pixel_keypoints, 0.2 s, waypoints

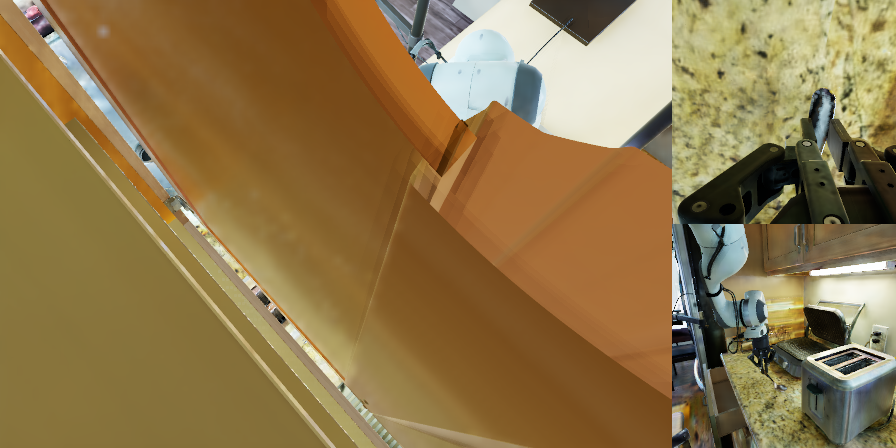R 218 316 1144, -10 29 95, -66 70 -28, 17. Camera 1484, 0 -35 -93

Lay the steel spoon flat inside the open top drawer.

R605644500590648496586659499
